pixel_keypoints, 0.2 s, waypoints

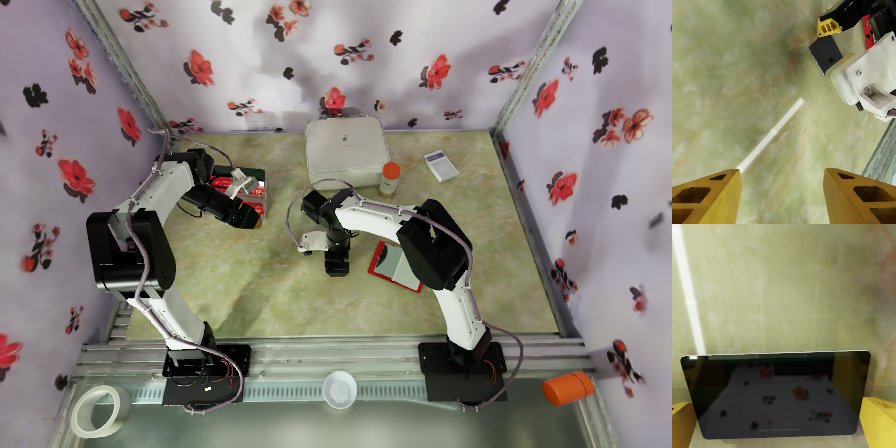R 3 90 917, -1 52 86, -3 -86 52, 85. L -210 -3 834, 65 42 63, 62 17 -76, 41. Camera 851, 0 -50 -86

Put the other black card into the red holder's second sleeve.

R513510498510563502515518496 L377466500423501503414495496
